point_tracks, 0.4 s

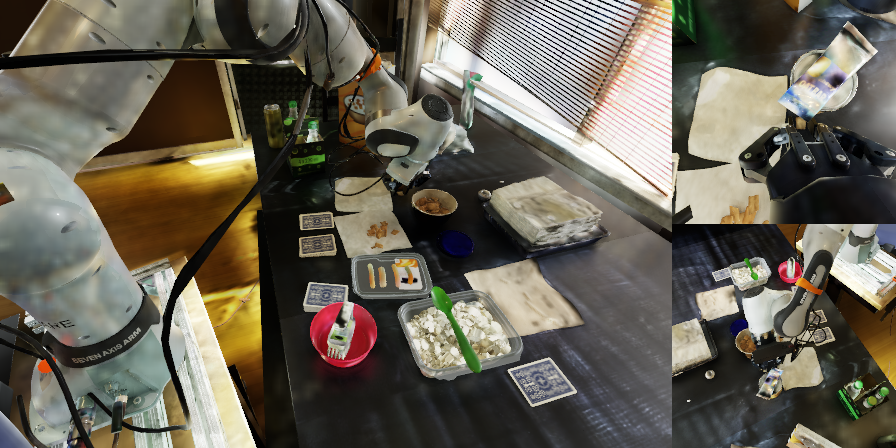R 188 -101 970, -5 38 92, 99 -11 9, 31. Camera 572, -2 -76 -65
0: (409.9, 168.1, 0.859)
1: (391.3, 190.9, 0.967)
2: (407.9, 189.2, 0.972)

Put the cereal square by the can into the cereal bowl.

0: (410.5, 168.9, 0.862)
1: (392.0, 191.4, 0.971)
2: (408.3, 189.8, 0.975)
